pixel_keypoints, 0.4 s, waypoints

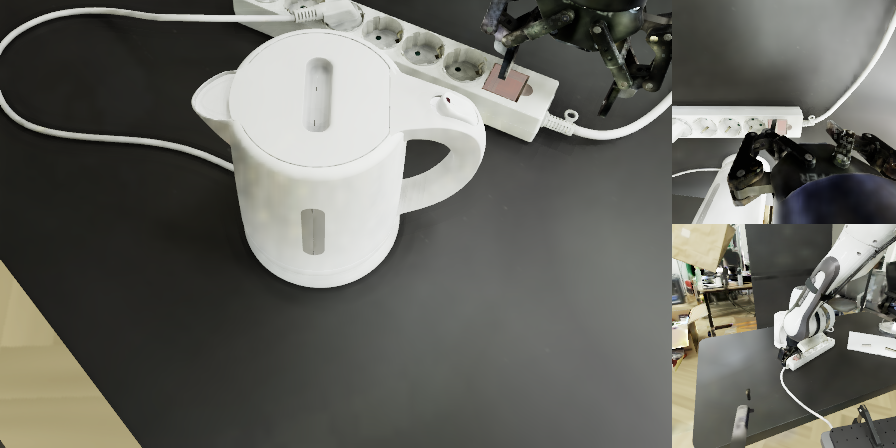R 195 -118 612, -4 55 83, 89 40 -23, 89. Camera 539, 0 -44 -90

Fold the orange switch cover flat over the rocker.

R781110420669242435793307429
